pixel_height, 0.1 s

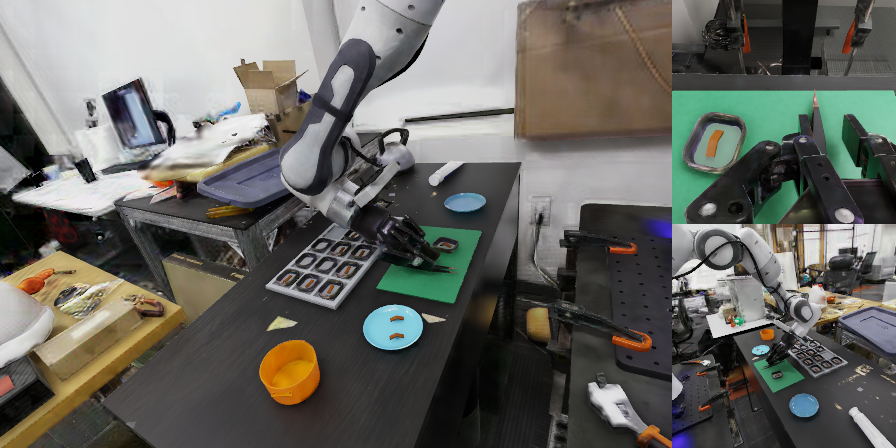R 95 417 563, 71 57 -41, -50 0 -87, 29. Camera 450, -10 47 88, 98 22 0

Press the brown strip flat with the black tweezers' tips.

R430264019501499502501
